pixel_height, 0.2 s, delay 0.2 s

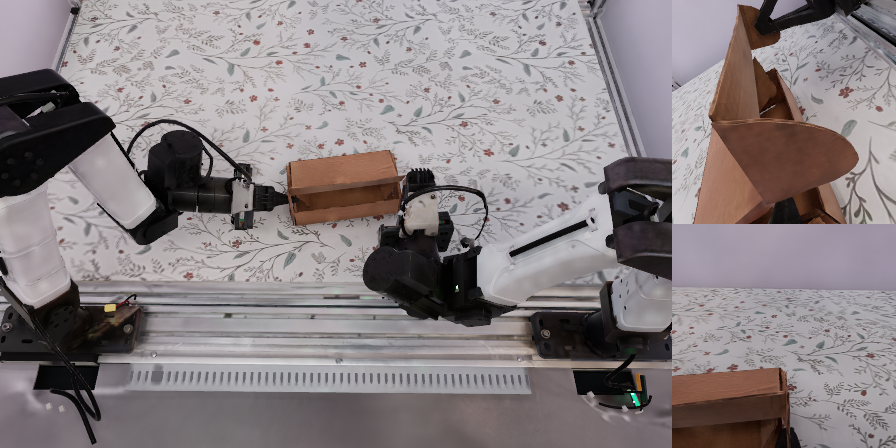R 118 641 372, -7 15 99, 100 -1 7, 0. L -62 686 384, 96 26 8, -6 49 -87, 0. Camera 750, 2 90 45, 100 -2 0

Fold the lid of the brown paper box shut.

R408205095504503503499 L264188100488496509500
